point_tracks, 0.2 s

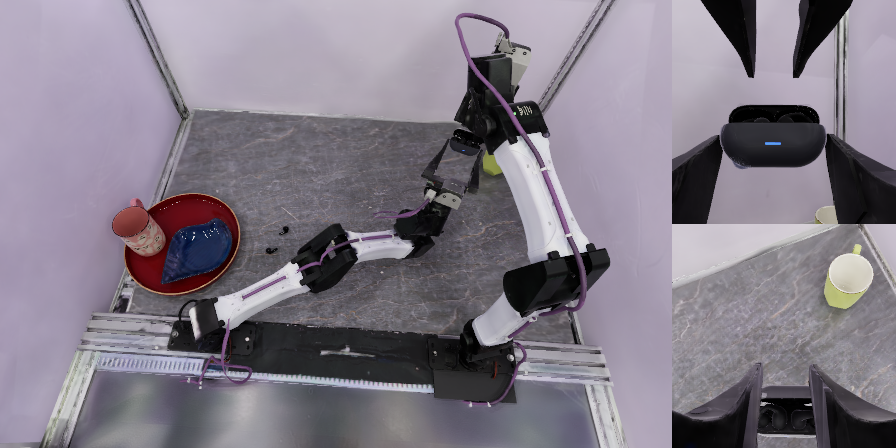R 301 -235 797, 35 -46 82, 90 40 -16, 31. L 282 -165 835, 29 -89 -36, 90 38 -22, 68. Camera 919, 1 -50 -87
0: (475.2, 127.3, 0.699)
1: (466.4, 109.2, 0.801)
2: (489.4, 117.6, 0.793)
10: (441.6, 199.2, 0.878)
11: (482.1, 156.8, 0.826)
12: (443.7, 143.4, 0.845)

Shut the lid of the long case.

0: (476.3, 122.8, 0.725)
1: (462.6, 120.1, 0.841)
2: (484.5, 127.6, 0.831)
10: (441.7, 199.2, 0.878)
11: (473.2, 153.7, 0.830)
12: (452.5, 146.5, 0.840)
